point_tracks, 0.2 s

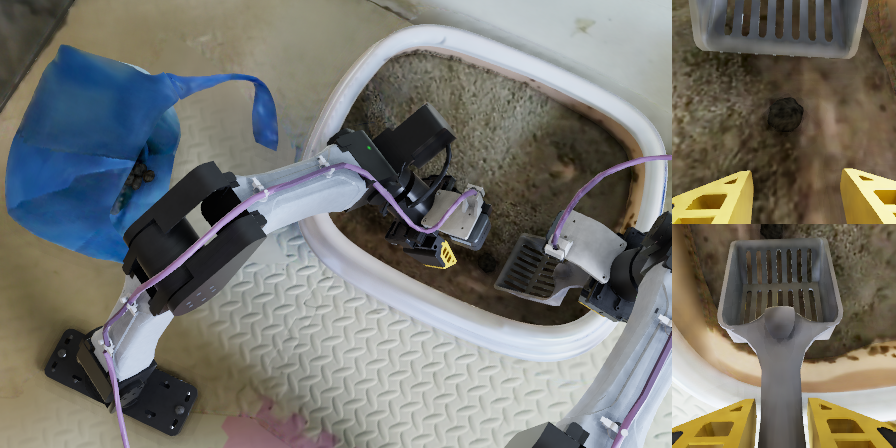R 308 67 977, -12 14 98, 51 -84 18, 21. L 160 25 1115, 64 54 55, -47 84 -28, 39. Camera 1136, 0 -26 -97
0: (650.0, 273.6, 0.859)
1: (591.4, 296.6, 0.973)
2: (607.5, 266.6, 0.980)
10: (402.1, 192.6, 1.049)
11: (446.7, 261.5, 1.107)
12: (465.5, 224.0, 1.123)

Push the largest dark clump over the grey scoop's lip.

0: (648.4, 268.9, 0.875)
1: (598.9, 286.4, 0.992)
2: (606.3, 271.9, 0.995)
10: (410.3, 194.7, 1.056)
11: (458.9, 263.3, 1.108)
12: (479.2, 225.2, 1.121)
